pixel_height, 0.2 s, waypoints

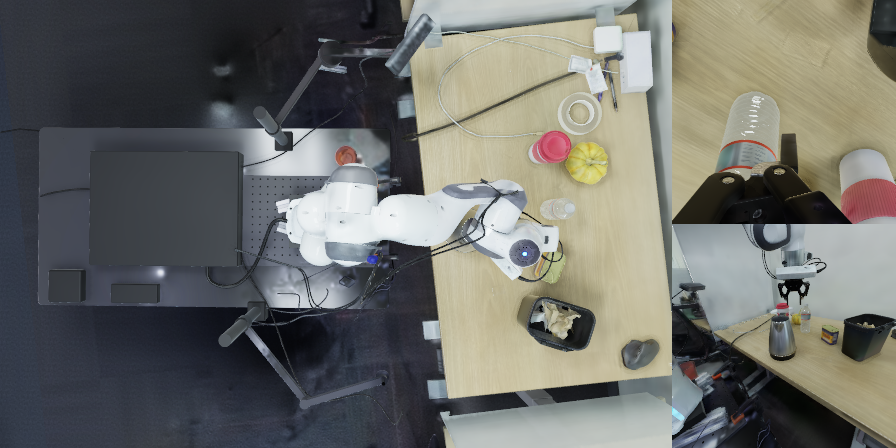R 482 1768 4, 22 95 20, -69 0 73, 59. Camera 1997, -2 100 0, 100 2 0

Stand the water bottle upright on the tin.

R531223222511496490499
